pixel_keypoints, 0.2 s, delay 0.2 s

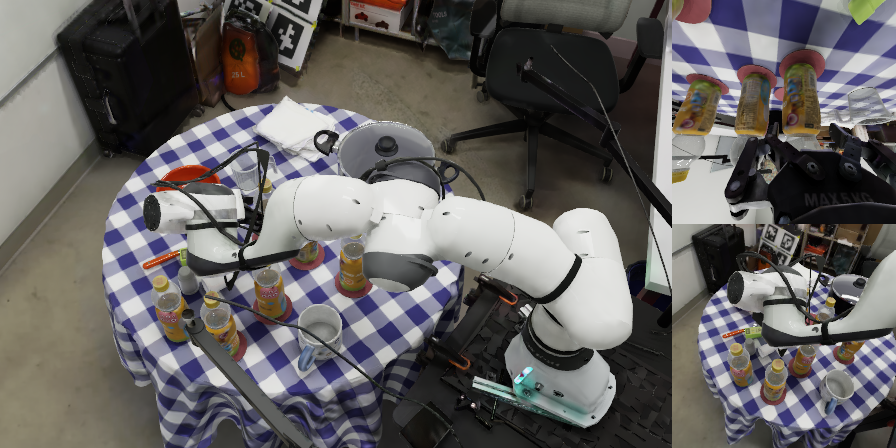R -167 -32 1487, 54 -3 84, -70 -56 44, 81. Camera 1276, 0 -61 -79

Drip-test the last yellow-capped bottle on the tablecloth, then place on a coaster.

R374475437425497443393458445
